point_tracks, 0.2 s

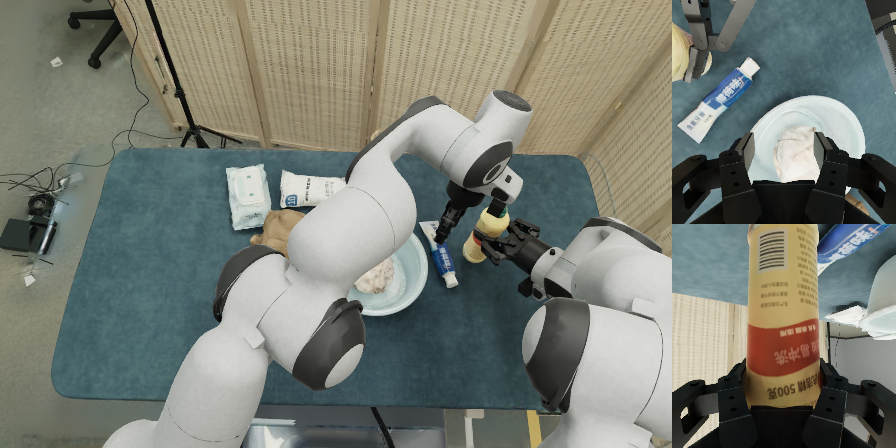R 358 7 1085, -53 -50 69, -82 49 -28, 52. L 236 12 1000, -16 65 74, -51 59 -63, 52. Camera 1122, 1 -47 -88
0: (531.1, 255.1, 1.003)
1: (500.2, 219.6, 1.095)
2: (477.6, 234.9, 1.075)
10: (466.0, 190.0, 0.911)
11: (439.4, 239.6, 0.978)
12: (451.5, 219.8, 1.023)

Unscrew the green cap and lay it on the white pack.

0: (536.5, 269.1, 0.985)
1: (499.3, 235.4, 1.072)
2: (488.9, 242.2, 1.063)
10: (484.2, 190.7, 0.896)
11: (457.3, 239.4, 0.969)
12: (469.4, 217.7, 1.010)
